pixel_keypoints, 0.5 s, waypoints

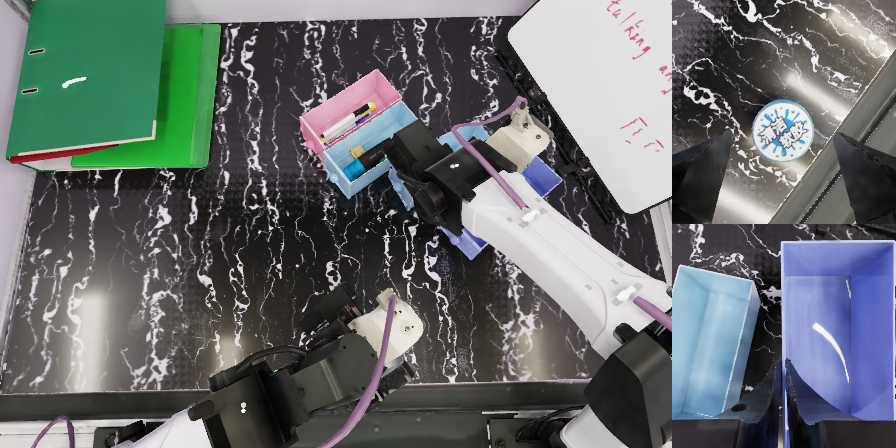R 229 -61 690, 65 -29 70, 62 73 -28, 2. L 34 163 622, 56 -19 81, 59 77 -22, 84. Camera 762, -1 -27 -96

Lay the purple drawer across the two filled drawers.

R580468401587384408598389415 L472734500546718501503630499
